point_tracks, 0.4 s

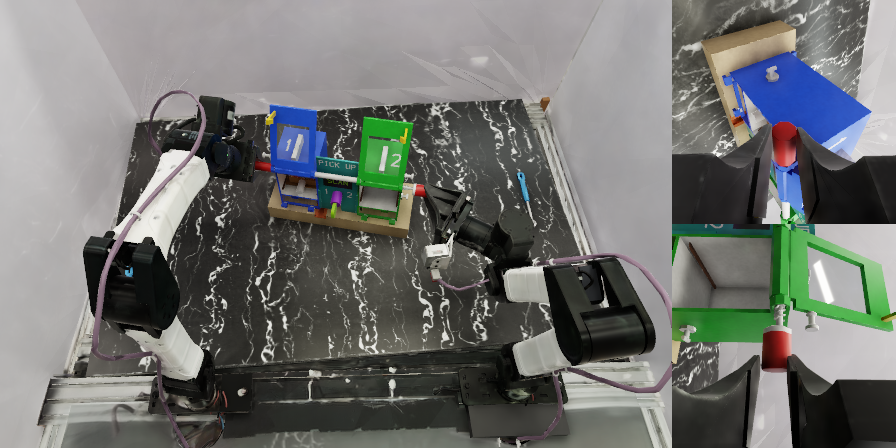R 184 -58 929, -84 -45 30, -4 -50 -86, 23. L -171 -124 972, 5 -5 100, 16 -99 -6, 17. Camera 967, -3 -51 -86
0: (483.3, 221.5, 0.894)
1: (426.0, 200.8, 0.948)
2: (428.9, 189.0, 0.911)
10: (240.4, 160.5, 0.853)
11: (256.4, 156.6, 0.971)
12: (253.8, 174.2, 0.973)

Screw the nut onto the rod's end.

0: (481.6, 220.3, 0.894)
1: (424.7, 198.0, 0.942)
2: (426.7, 189.9, 0.916)
10: (240.3, 160.5, 0.853)
11: (255.9, 159.5, 0.972)
12: (254.1, 171.3, 0.973)
